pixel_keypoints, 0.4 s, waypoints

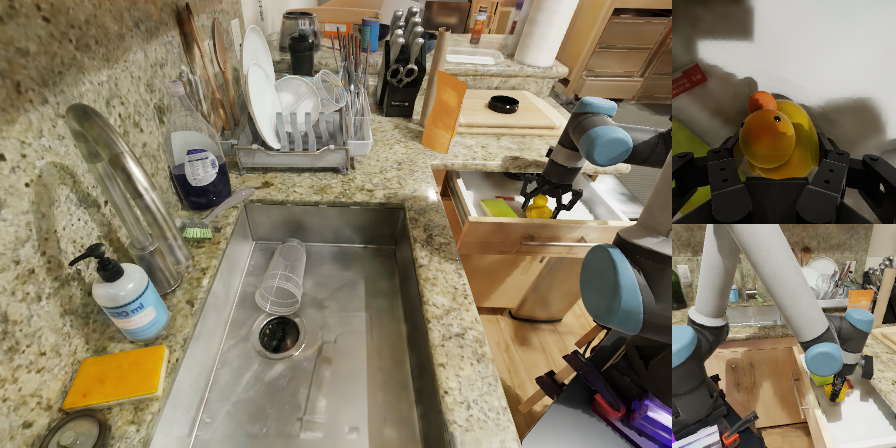R 567 -36 907, -6 79 61, 83 38 -41, 59. Camera 638, 1 -74 -67

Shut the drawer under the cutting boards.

R739381434695436445737454434
